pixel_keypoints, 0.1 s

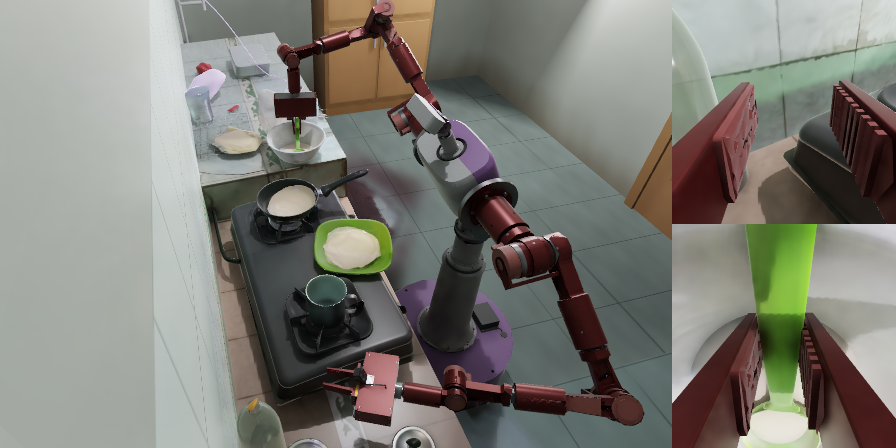R -157 -380 1866, -1 69 72, 100 -5 6, 16. L -14 377 1120, -97 -9 20, 22 -61 76, 34. Camera 1237, 0 -75 -66

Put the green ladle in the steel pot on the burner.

R460320498458359498464358497 L543743500497715502492747497
